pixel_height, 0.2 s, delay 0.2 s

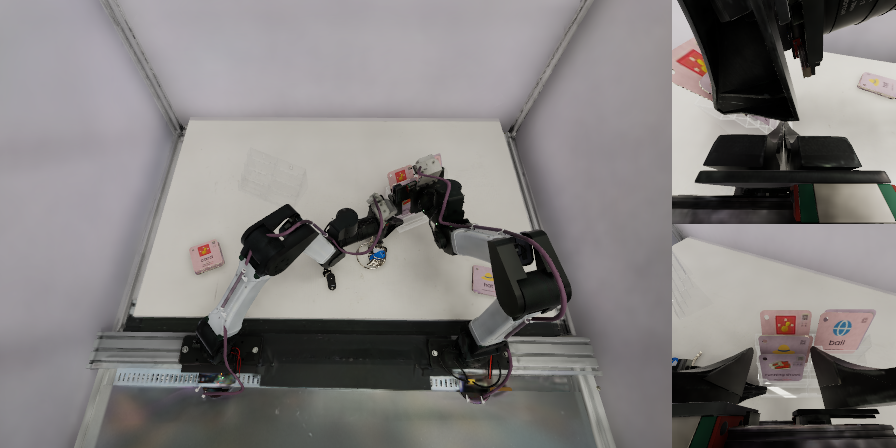R 190 838 596, -40 29 87, 91 -1 42, 90. L 174 900 530, 91 7 41, 41 2 -91, 0. Camera 941, -1 87 50, 100 1 0

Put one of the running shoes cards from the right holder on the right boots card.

R407194090496502500501 L398225024495500505500
